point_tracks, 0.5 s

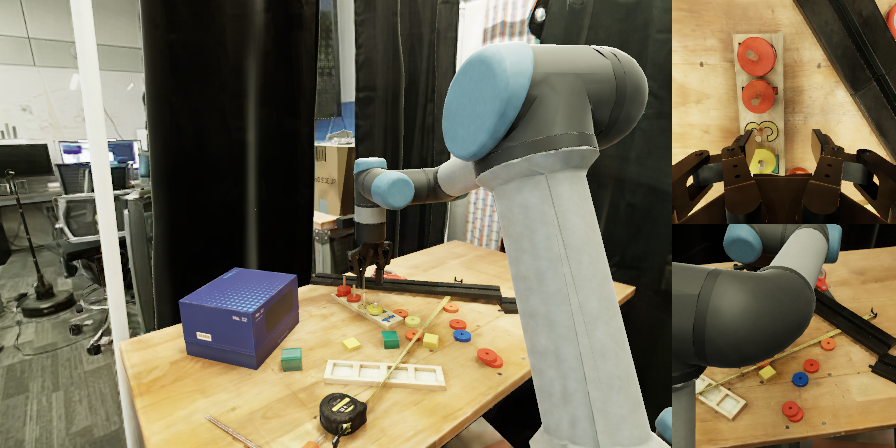R 87 141 932, 3 97 25, 80 -17 58, 51. Camera 444, -3 -97 -25
0: (370.3, 234.2, 0.902)
1: (359.9, 283.4, 0.911)
2: (380.6, 276.2, 0.953)

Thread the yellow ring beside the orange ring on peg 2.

0: (414.7, 255.9, 0.817)
1: (405.4, 310.9, 0.821)
2: (420.6, 299.7, 0.873)
